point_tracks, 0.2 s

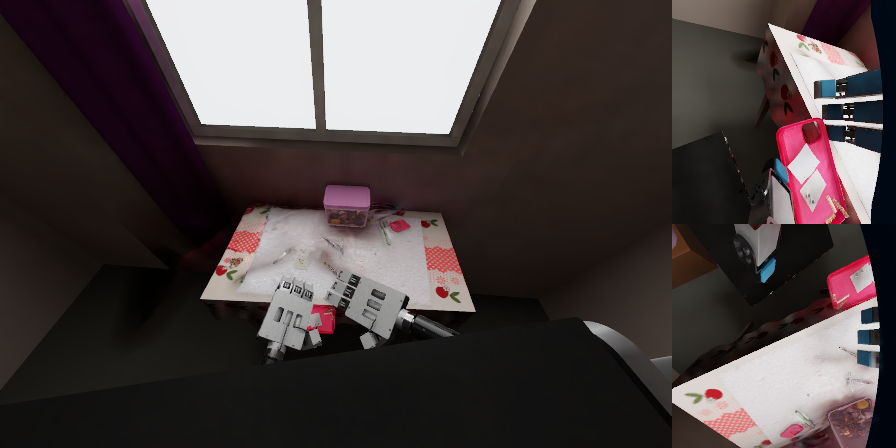R 88 266 627, 36 50 79, 41 67 -62, 141, tips -103 -34 149, -165 -202 125, -133 -217 126, -104 -235 124. L -120 280 673, -37 51 78, -26 -86 44, 63, tips -101 51 143, -116 141 143, -85 152 141, -46 146 129. Base. Head -8 49. Camera 706, 0 -66 -75
0: (355.2, 312.6, 0.532)
1: (354.7, 295.7, 0.676)
2: (383.9, 350.8, 0.578)
3: (-0.103, -0.034, 0.149)
4: (-0.165, -0.202, 0.125)
5: (-0.133, -0.217, 0.126)
6: (-0.104, -0.235, 0.124)
10: (306.2, 310.0, 0.580)
11: (292.9, 304.6, 0.691)
12: (297.9, 334.0, 0.655)
13: (-0.101, 0.051, 0.143)
14: (-0.116, 0.141, 0.143)
15: (-0.085, 0.152, 0.141)
16: (-0.046, 0.146, 0.129)
base: (0.000, 0.000, 0.000)
head: (-0.144, 0.849)

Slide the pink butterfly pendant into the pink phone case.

0: (356.8, 307.7, 0.536)
1: (356.1, 291.4, 0.681)
2: (385.1, 346.1, 0.582)
4: (-0.166, -0.203, 0.125)
10: (306.1, 310.6, 0.578)
11: (292.9, 305.5, 0.689)
12: (297.7, 334.1, 0.654)
13: (-0.100, 0.051, 0.143)
14: (-0.116, 0.142, 0.143)
15: (-0.085, 0.153, 0.141)
16: (-0.046, 0.145, 0.129)
